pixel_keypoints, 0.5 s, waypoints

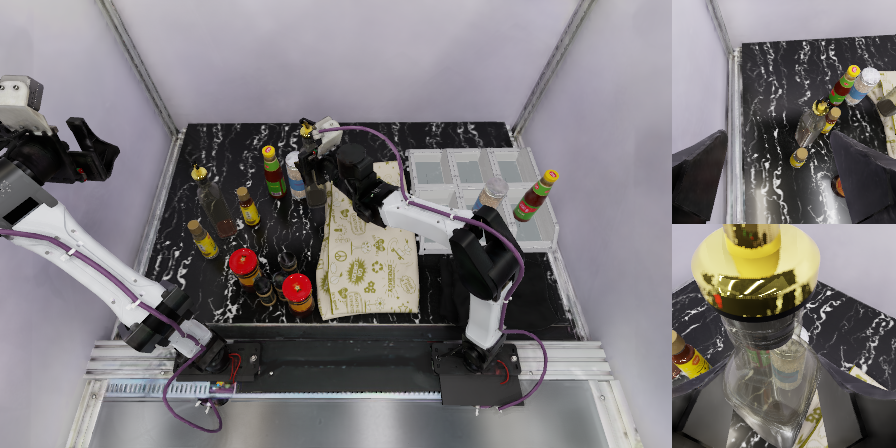R -67 -162 924, -64 -58 50, 76 -56 32, 62. L -420 -130 638, 10 -66 74, 100 7 -7, 86. Camera 951, -1 -51 -86

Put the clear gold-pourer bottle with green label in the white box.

R540424477505384492520373475 L204448500
